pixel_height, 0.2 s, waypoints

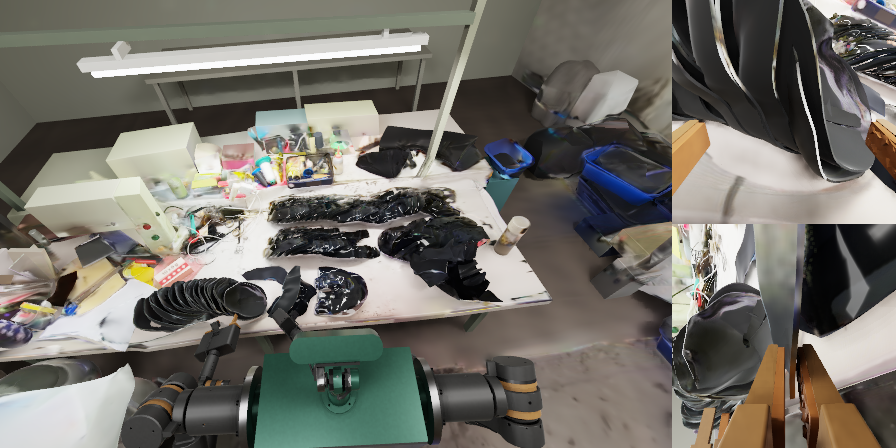R -247 1132 484, -53 55 64, 47 82 -32, 5. L -454 1123 467, -5 35 94, 93 -33 17, 72. Camera 1213, -2 76 65, 100 2 0

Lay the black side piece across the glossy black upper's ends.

R277314082505504498495 L226321090
